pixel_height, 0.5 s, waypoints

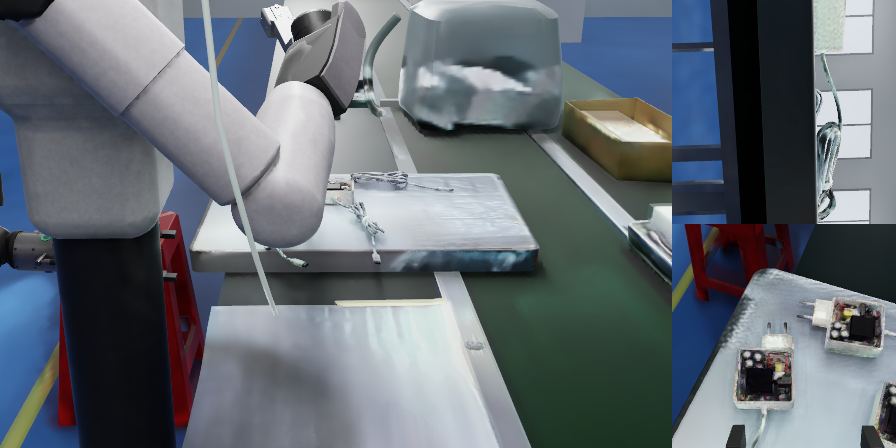R -83 341 1236, -25 68 69, 94 0 34, 69. L -248 488 1121, 100 4 0, 4 -100 0, 59. Camera 506, 0 36 93, 100 0 0

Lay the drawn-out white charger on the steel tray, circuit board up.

done
